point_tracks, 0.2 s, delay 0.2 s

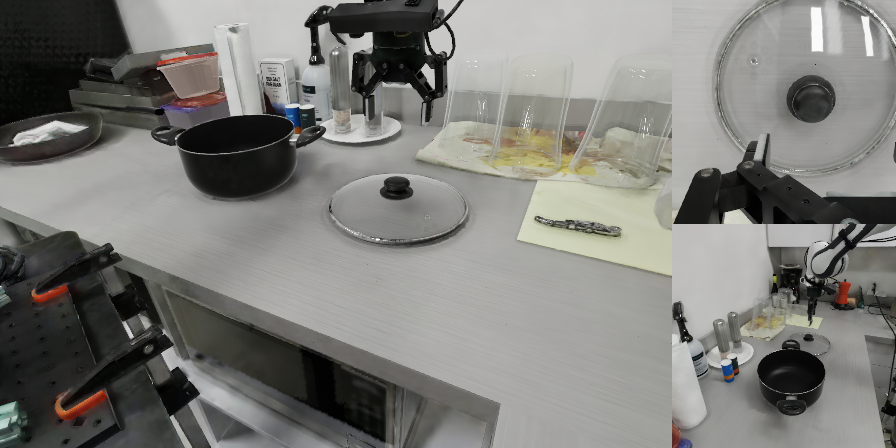R 97 -161 605, 6 84 54, -88 -21 43, 87. Camera 356, -6 -84 -54
0: (398.7, 40.0, 0.541)
1: (429.7, 126.1, 0.582)
2: (366.2, 119.8, 0.628)

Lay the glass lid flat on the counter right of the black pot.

0: (399.8, 39.8, 0.542)
1: (431.1, 125.8, 0.583)
2: (367.2, 119.5, 0.629)
